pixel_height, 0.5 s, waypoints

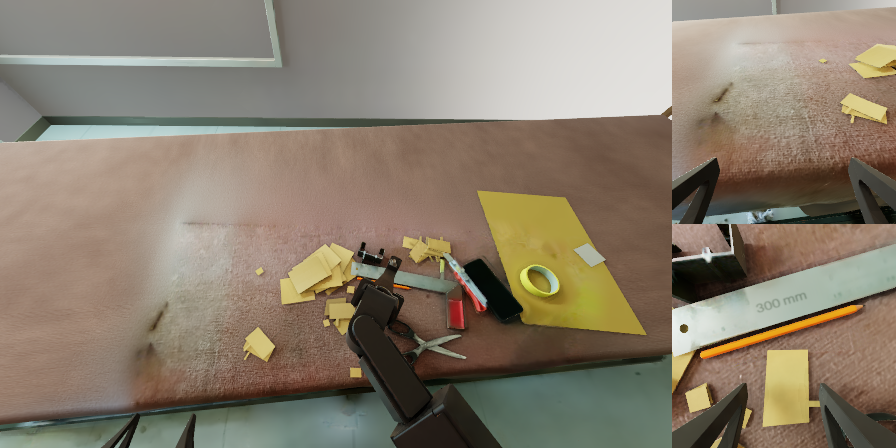R 117 629 191, 21 91 37, 88 0 -48, 55. L -308 582 -53, 0 35 94, 100 3 -1, 99. Camera 658, 1 84 55, 100 -1 0

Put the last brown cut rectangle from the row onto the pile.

R378299009499500500501 L163422076
